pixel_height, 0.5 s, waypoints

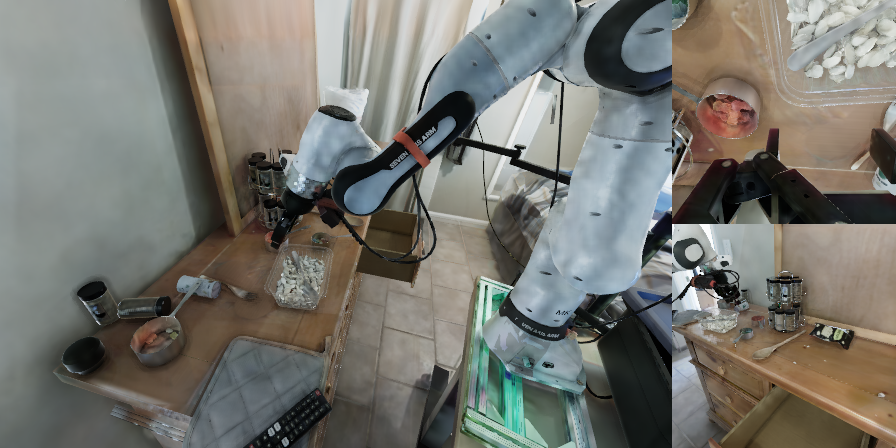R -117 412 561, -37 92 12, -20 5 -98, 68. Camera 817, 3 55 84, 100 -6 0

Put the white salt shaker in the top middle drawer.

R246254397508498507499
